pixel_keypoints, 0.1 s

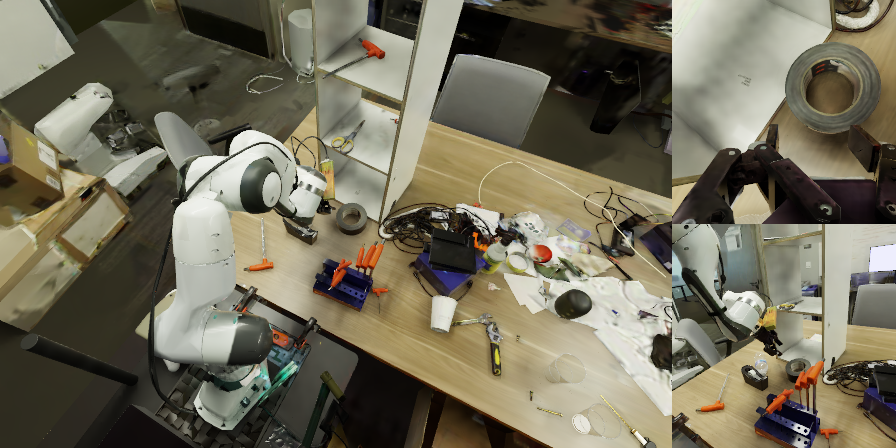R -13 -90 1357, 51 20 84, 5 96 -26, 60. Camera 1236, 1 -55 -83

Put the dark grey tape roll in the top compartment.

R480463536495462534502482529
